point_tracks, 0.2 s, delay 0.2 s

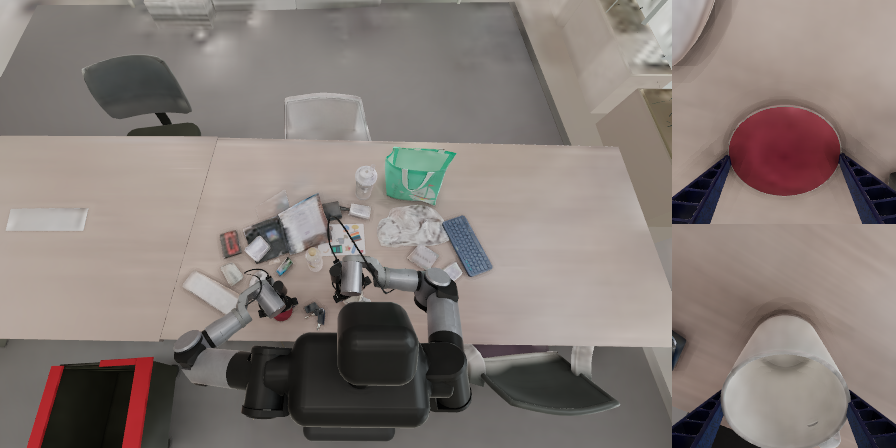R 63 275 1244, 0 36 93, 87 -47 18, 88. L -227 359 1303, 0 36 93, 94 -32 12, 90. Camera 1358, 0 -36 -93
0: (353.3, 288.0, 1.132)
1: (340.1, 300.1, 1.235)
2: (363.3, 286.4, 1.254)
10: (276.5, 306.8, 1.191)
11: (294.2, 305.4, 1.310)
12: (268.9, 314.7, 1.297)

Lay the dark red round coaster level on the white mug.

0: (354.2, 286.5, 1.107)
1: (338.5, 299.7, 1.207)
2: (365.7, 283.9, 1.230)
10: (278.6, 305.1, 1.138)
11: (294.9, 304.5, 1.255)
12: (272.9, 312.6, 1.244)
